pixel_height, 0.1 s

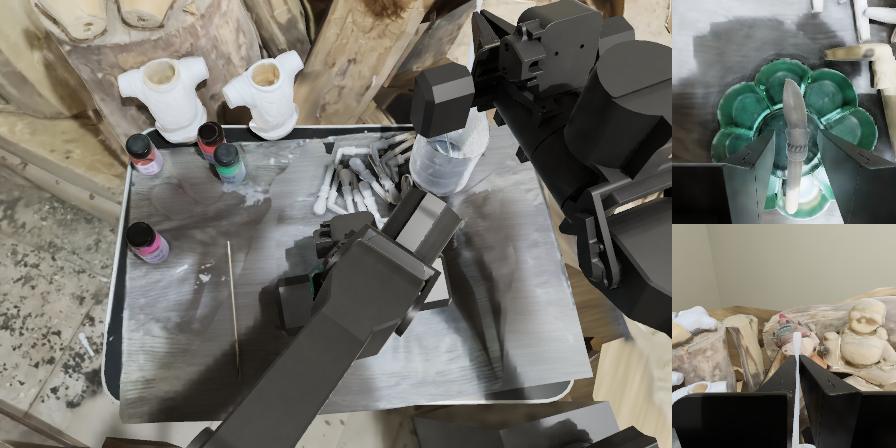R 136 396 325, -32 18 93, 95 1 32, 1. L 33 643 129, -3 97 22, 98 -1 19, 31. Camera 671, 1 95 32, 100 -1 0

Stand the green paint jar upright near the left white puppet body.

R470050238500500500499 L351282055502499500499
